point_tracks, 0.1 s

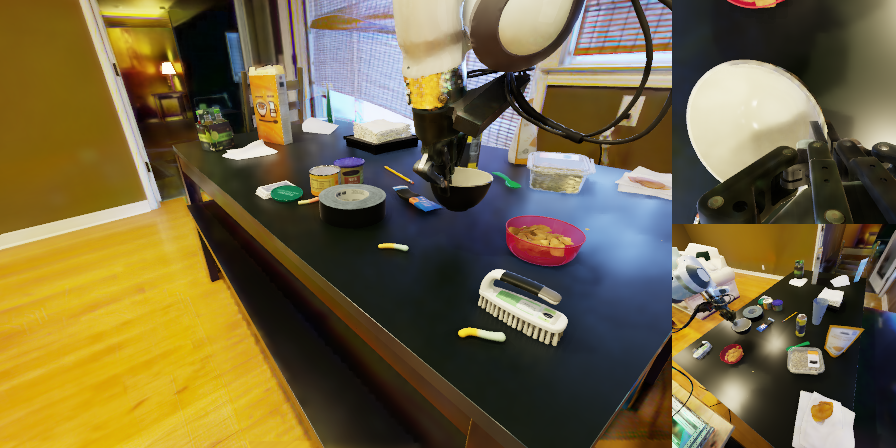R 200 -66 594, 29 74 60, -70 59 -40, 4. Camera 327, -6 -89 -45
0: (439.1, 127.4, 0.522)
1: (449.0, 184.4, 0.599)
2: (441.5, 191.7, 0.589)

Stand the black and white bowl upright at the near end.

0: (439.3, 128.2, 0.524)
1: (448.7, 185.5, 0.600)
2: (442.4, 191.6, 0.592)
